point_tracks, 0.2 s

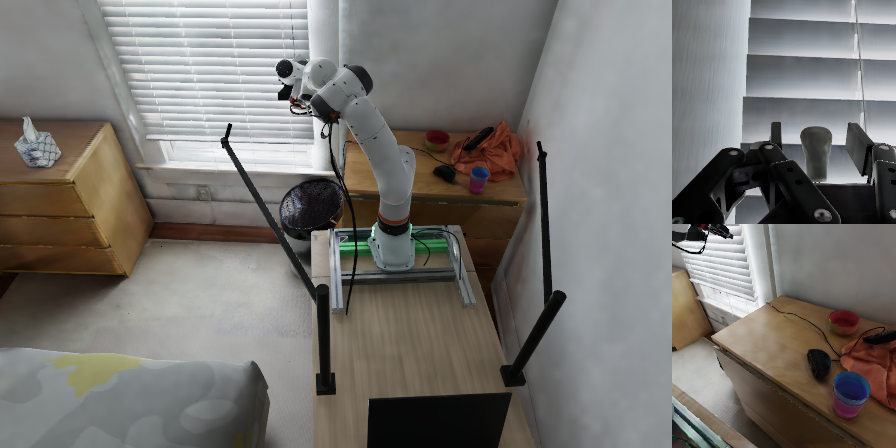R -178 -655 2056, 5 -17 98, -100 -2 5, 53. Camera 1310, 0 -71 -71
0: (293.1, 76.7, 1.938)
1: (304.9, 80.7, 2.054)
2: (289.0, 80.6, 2.058)

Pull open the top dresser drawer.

0: (293.0, 76.0, 1.938)
1: (304.9, 79.8, 2.054)
2: (289.0, 79.6, 2.058)
